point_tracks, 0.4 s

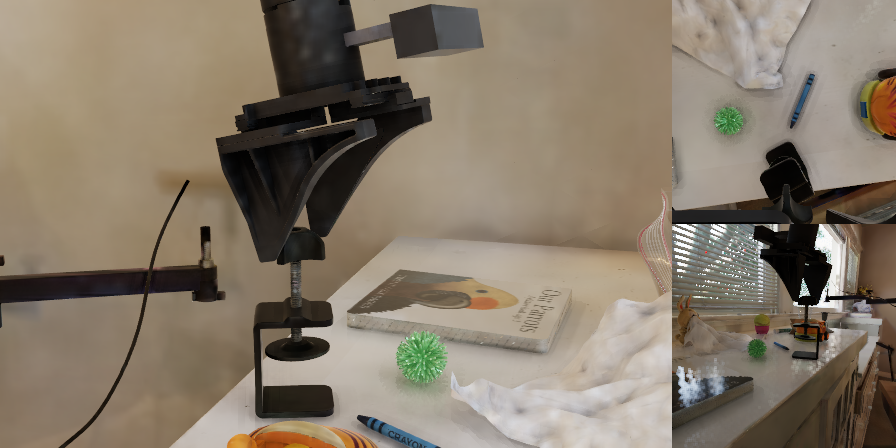R -30 5 581, 19 97 12, -43 20 -88, 72. Camera 253, 0 -98 -21
0: (256.7, 57.8, 0.566)
1: (322.3, 218.9, 0.621)
2: (258.2, 246.2, 0.540)

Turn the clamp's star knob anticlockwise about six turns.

0: (282.3, 59.0, 0.580)
1: (362.3, 226.5, 0.589)
2: (234.0, 239.2, 0.572)
